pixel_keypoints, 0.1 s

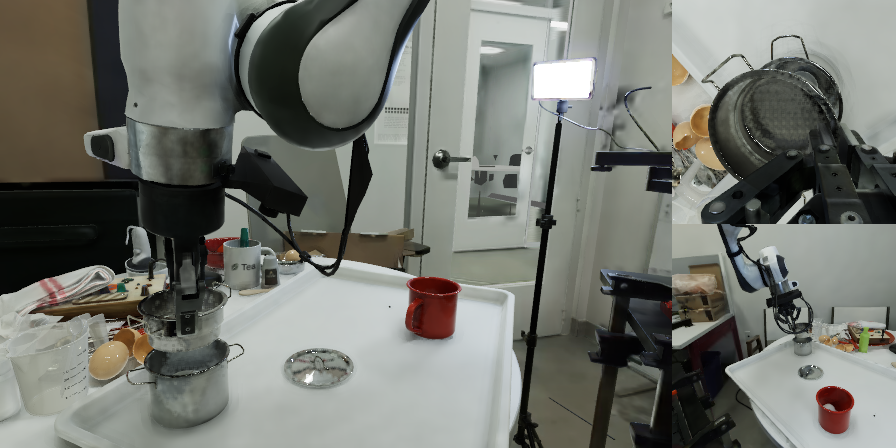R -161 105 434, -12 91 39, 38 41 -83, 9. Camera 323, 1 -98 -20

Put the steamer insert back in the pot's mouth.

R345502503351646490352663508
